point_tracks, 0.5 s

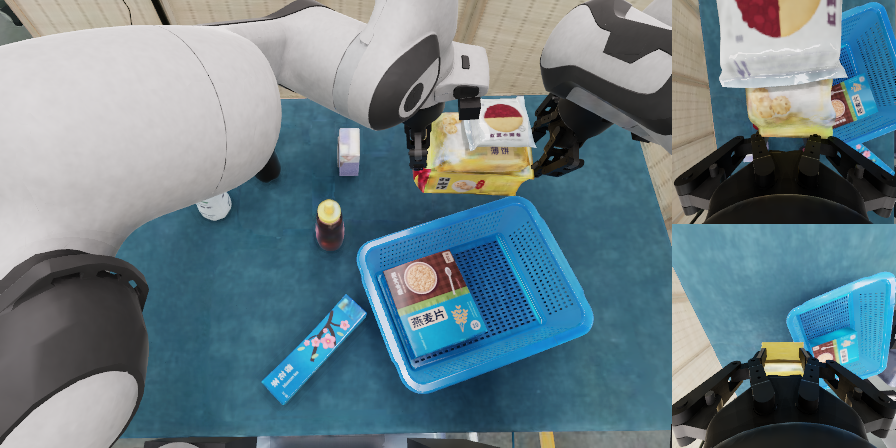R 319 -113 719, -21 36 91, -7 92 -39, 51. L 134 -124 724, 18 39 90, -6 92 -39, 51. Camera 851, 0 -38 -92
0: (586.9, 109.3, 0.610)
1: (531.4, 135.3, 0.733)
2: (535.7, 173.0, 0.705)
10: (417.6, 100.1, 0.616)
11: (418.5, 166.5, 0.710)
12: (418.2, 129.3, 0.738)

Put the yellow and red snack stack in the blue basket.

0: (611.0, 163.9, 0.551)
1: (559.0, 179.1, 0.676)
2: (542.8, 216.1, 0.653)
10: (482.3, 107.9, 0.584)
11: (462.4, 178.5, 0.678)
12: (480.5, 144.1, 0.701)
